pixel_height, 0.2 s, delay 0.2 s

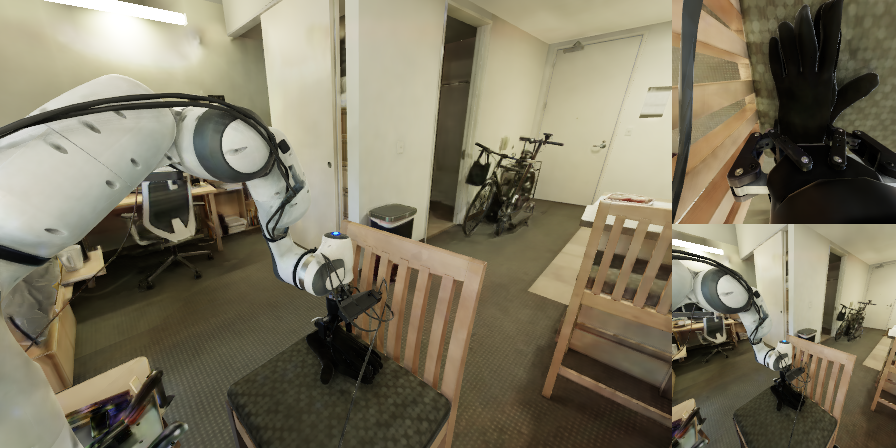R -8 617 666, 1 100 0, -74 0 -67, 74. Camera 658, -1 34 94, 100 3 0

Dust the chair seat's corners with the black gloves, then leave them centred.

R339338039500501501457
